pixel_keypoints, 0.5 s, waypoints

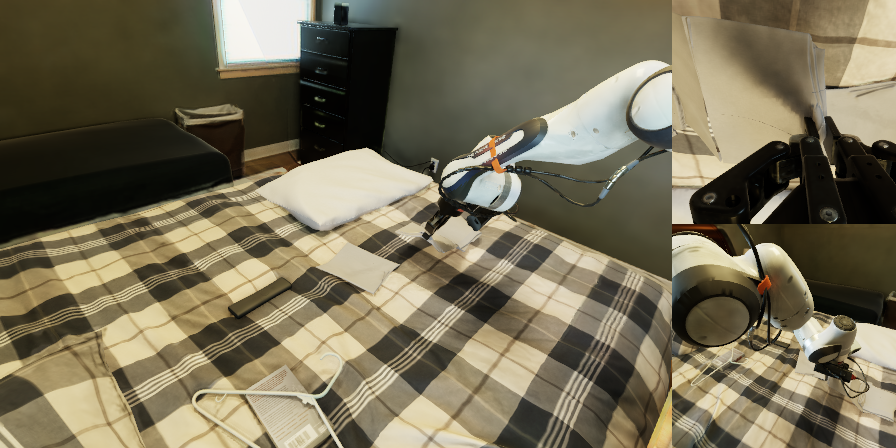R 274 32 1092, -34 66 67, -65 35 -68, 11. Camera 693, 5 -86 -52

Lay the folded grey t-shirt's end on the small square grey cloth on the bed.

R559479471549519477543521488
